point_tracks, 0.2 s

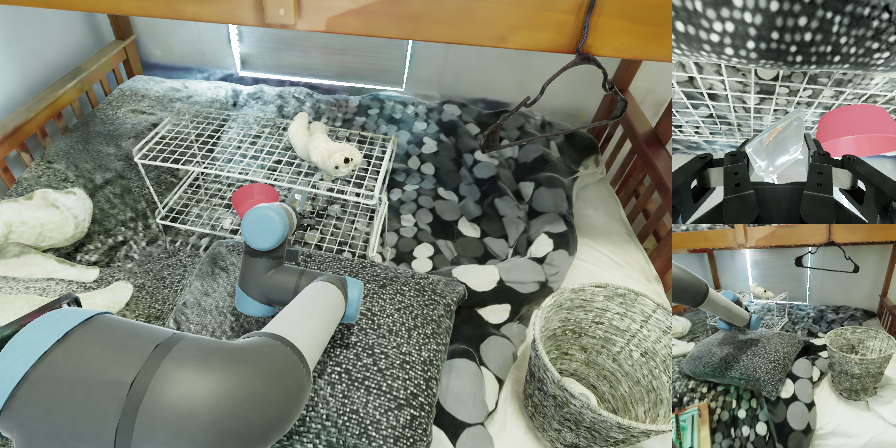R -107 -15 1002, 5 -7 100, -100 -8 4, 37. Camera 938, 1 -71 -71
0: (281.2, 220.8, 0.882)
1: (302.3, 218.7, 1.000)
2: (278.0, 216.8, 1.003)

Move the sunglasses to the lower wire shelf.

0: (284.1, 215.1, 0.940)
1: (307.3, 216.8, 1.052)
2: (300.0, 214.5, 1.058)
